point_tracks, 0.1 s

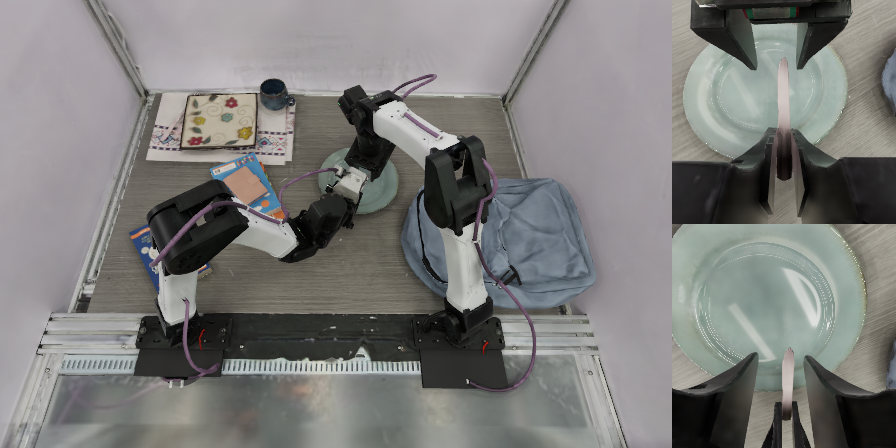R 78 -136 971, 13 21 97, 87 45 -21, 45. L 40 -62 937, 46 -59 66, 87 46 -19, 12. Camera 863, 2 -47 -88
0: (363.2, 153.7, 0.854)
1: (354.8, 166.5, 0.977)
2: (377.2, 177.0, 0.964)
10: (329.1, 228.2, 0.858)
11: (357.5, 202.2, 0.934)
12: (346.2, 196.4, 0.940)

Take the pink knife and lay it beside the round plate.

0: (364.9, 155.1, 0.854)
1: (356.6, 169.0, 0.977)
2: (379.5, 179.3, 0.962)
10: (332.6, 222.7, 0.857)
11: (359.2, 195.1, 0.931)
12: (352.1, 191.6, 0.936)
